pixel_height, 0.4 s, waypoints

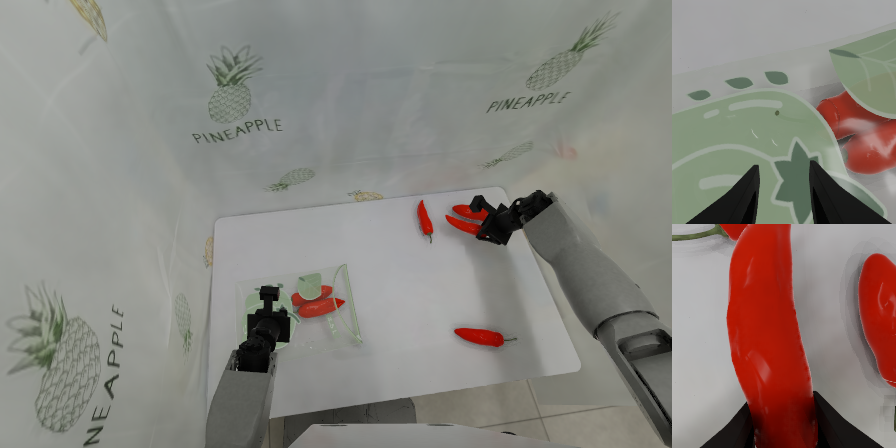R 433 873 440, -25 95 18, 56 -1 83, 33. L -155 883 210, 4 77 64, 100 1 -7, 31. Base. Camera 964, 0 88 47, 100 0 0

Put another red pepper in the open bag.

R442262081501456506467 L277313079497501500499 B500500500
